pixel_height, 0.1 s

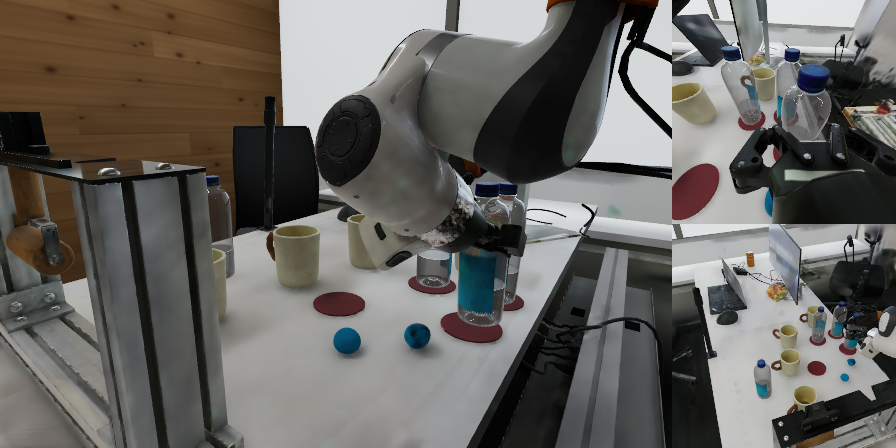R 213 170 532, 60 45 66, 75 -3 -66, 66. Camera 303, 0 25 97, 100 0 0

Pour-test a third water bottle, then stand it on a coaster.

R479253121502498503479
